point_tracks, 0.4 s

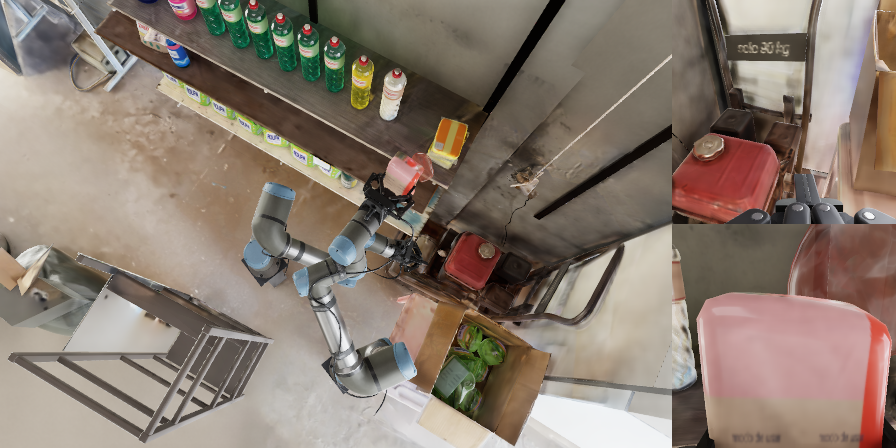R 196 -137 1337, 61 -70 37, 79 59 -17, 87. L 359 160 1820, 85 37 38, -28 92 -26, 0. Camera 2099, 0 -26 -96
0: (378.9, 205.9, 1.292)
1: (387.3, 167.9, 1.346)
2: (416.6, 188.5, 1.328)
10: (401.2, 253.2, 1.774)
11: (424.0, 265.7, 1.817)
12: (425.1, 261.0, 1.822)

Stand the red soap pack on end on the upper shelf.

0: (378.9, 165.4, 1.326)
1: (390.5, 128.0, 1.360)
2: (414.8, 144.8, 1.345)
10: (401.1, 253.2, 1.774)
11: (424.0, 265.7, 1.817)
12: (425.1, 261.0, 1.823)
